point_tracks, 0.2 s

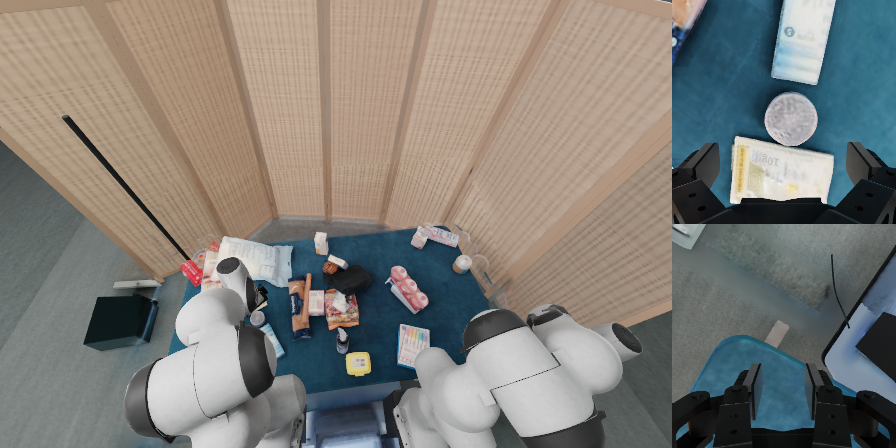R 669 477 883, -7 63 77, -79 44 -44, 30. L -329 333 1058, 0 64 77, -70 55 -46, 85. Camera 1166, 0 -63 -77
0: (563.1, 358.5, 0.791)
1: (540.1, 362.2, 0.894)
2: (533.2, 372.4, 0.872)
10: (245.8, 294.5, 0.966)
11: (242.3, 316.8, 1.034)
12: (264.4, 298.6, 1.082)

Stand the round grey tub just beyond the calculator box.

10: (244.4, 297.2, 0.974)
11: (240.5, 318.5, 1.044)
12: (263.4, 301.4, 1.089)
